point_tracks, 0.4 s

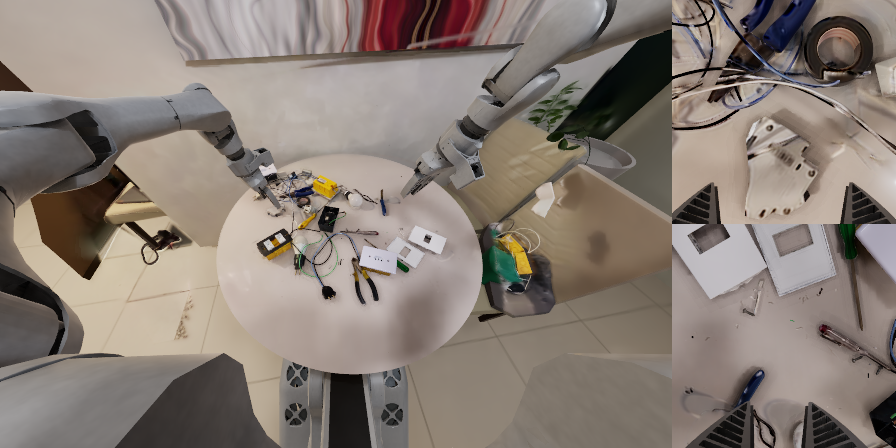R 241 -104 618, -21 41 89, -88 31 -35, 33. L -272 -96 784, 14 49 86, 76 50 -41, 82. Base. Head 0 51. Camera 624, -1 -63 -78
0: (434.0, 167.7, 0.512)
1: (415.3, 190.3, 0.628)
2: (403.2, 194.3, 0.609)
10: (256.5, 181.1, 0.681)
11: (278.6, 206.6, 0.763)
12: (263.5, 195.6, 0.805)
base: (0.000, 0.000, 0.000)
head: (0.000, 0.890)

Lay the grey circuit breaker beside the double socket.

0: (433.9, 167.7, 0.512)
1: (415.4, 190.2, 0.628)
2: (403.0, 194.4, 0.609)
10: (260.0, 185.6, 0.702)
11: (281.6, 210.3, 0.782)
12: (266.0, 199.0, 0.826)
head: (0.000, 0.888)
